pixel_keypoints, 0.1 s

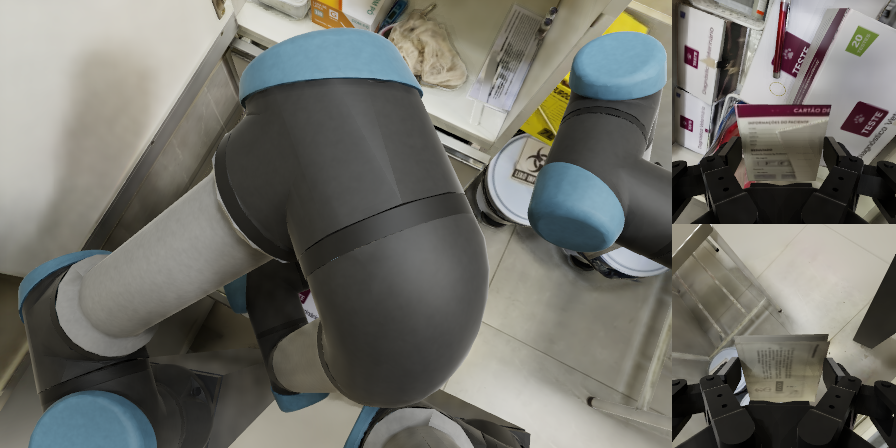R 365 8 648, 39 52 76, -90 38 20, 71. L -47 35 938, -16 -3 99, -16 99 1, 71. Camera 758, 0 -23 -97

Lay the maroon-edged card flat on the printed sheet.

R770431500796492502737526498 L497522456485537465503480459
